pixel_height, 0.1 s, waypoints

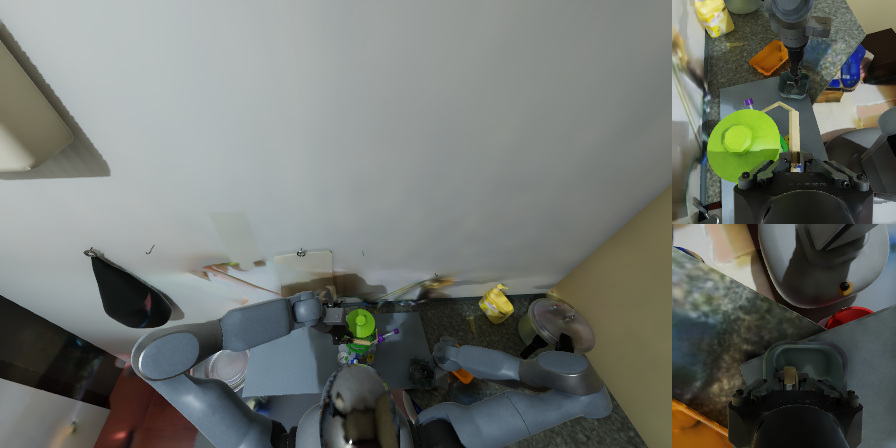R 376 1265 303, -5 100 1, -95 -5 32, 15. L 55 973 354, 50 87 1, -15 9 -98, 14. Camera 1313, 0 72 70, 100 1 0

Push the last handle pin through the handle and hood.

R424374085500500500485 L353340340499500500486
